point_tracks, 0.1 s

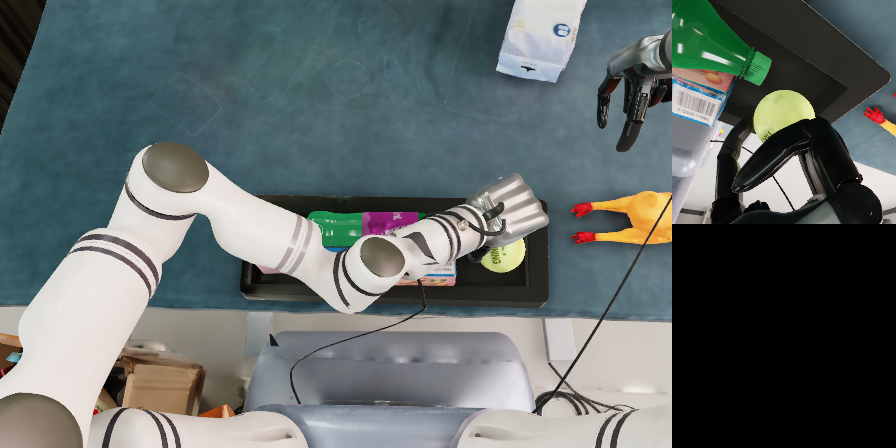R 365 -120 759, -37 77 52, 9 -53 84, 70, tips -20 81 132, -31 141 143, -31 76 88, -43 83 71, -60 84 59. L 232 28 822, 22 65 73, 88 -46 14, 64, tips 28 83 128, 48 137 141, 41 79 87, 54 83 72, 65 80 56. Camera 835, -9 -43 -90
0: (676.0, 47.9, 0.696)
1: (625.9, 147.2, 0.720)
2: (603.8, 119.9, 0.797)
3: (-0.020, 0.081, 0.132)
4: (-0.031, 0.141, 0.143)
5: (-0.031, 0.076, 0.088)
6: (-0.043, 0.083, 0.071)
7: (-0.060, 0.084, 0.059)
10: (497.5, 184.8, 0.735)
11: (524.0, 230.0, 0.828)
12: (474.3, 257.6, 0.816)
13: (0.028, 0.083, 0.128)
14: (0.048, 0.137, 0.141)
15: (0.041, 0.079, 0.087)
16: (0.054, 0.083, 0.072)
17: (0.065, 0.080, 0.056)

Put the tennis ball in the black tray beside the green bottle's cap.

0: (675.9, 48.2, 0.696)
1: (626.7, 148.4, 0.718)
2: (603.2, 119.3, 0.799)
4: (-0.031, 0.140, 0.143)
10: (495.9, 187.9, 0.742)
11: (508.9, 239.8, 0.832)
12: (486.3, 252.4, 0.826)
